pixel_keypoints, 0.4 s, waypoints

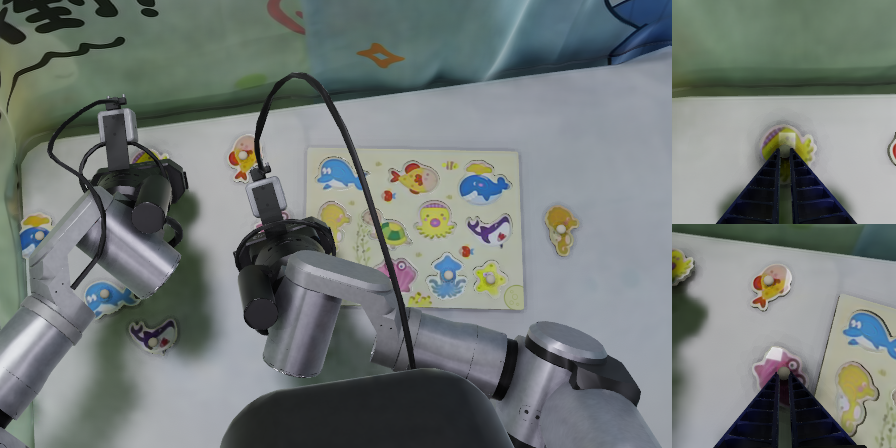R -77 3 1144, -20 -37 91, 95 -31 8, 11. L -262 -79 1165, -10 -39 91, 99 -15 5, 11. Camera 1134, 0 -25 -97

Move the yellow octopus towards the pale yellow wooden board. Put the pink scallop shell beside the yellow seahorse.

R494538477470489480485482479 L316488465335435468321438469
